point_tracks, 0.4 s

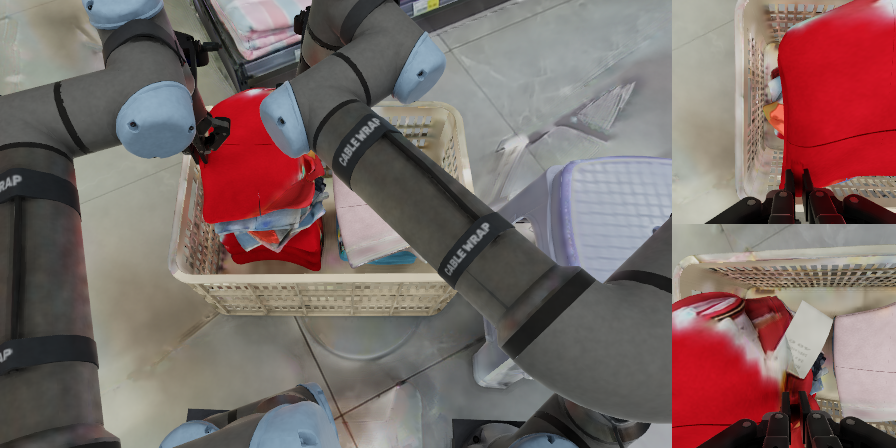R -48 -175 824, -22 40 89, 98 4 22, 11. L -221 -112 774, 1 39 92, 100 -5 1, 9. Camera 1164, -1 -40 -92
0: (321.2, 76.9, 0.717)
1: (299.6, 122.7, 0.821)
2: (316.9, 124.2, 0.827)
10: (177.7, 110.3, 0.664)
11: (209.7, 154.9, 0.775)
12: (191.8, 155.8, 0.774)

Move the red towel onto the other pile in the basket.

0: (324.8, 75.6, 0.714)
1: (305.5, 121.8, 0.819)
2: (316.9, 122.8, 0.824)
10: (181.4, 110.5, 0.664)
11: (210.0, 155.2, 0.775)
12: (197.7, 155.8, 0.774)
